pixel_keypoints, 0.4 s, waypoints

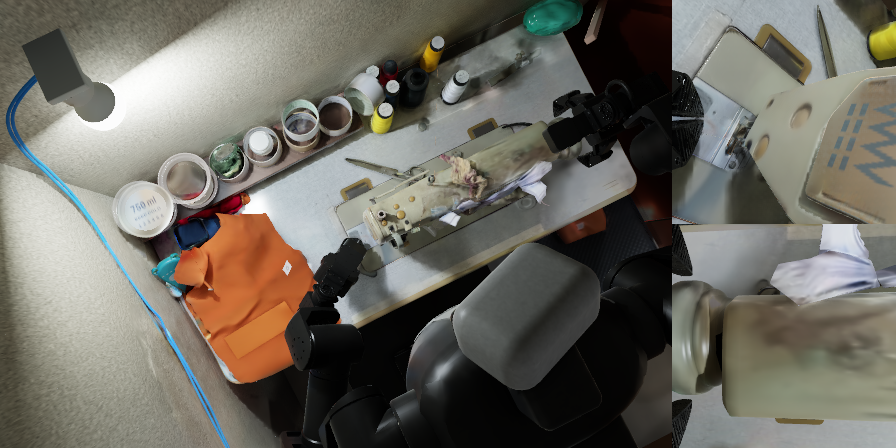R 479 -180 1099, 0 8 100, -44 -89 7, 92. L 50 44 1236, 36 -47 81, 83 56 -4, 0. Camera 1269, 0 -8 -100

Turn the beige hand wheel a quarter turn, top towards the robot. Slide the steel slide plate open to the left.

R756348501739402501717340500 L509560522530524520523516520
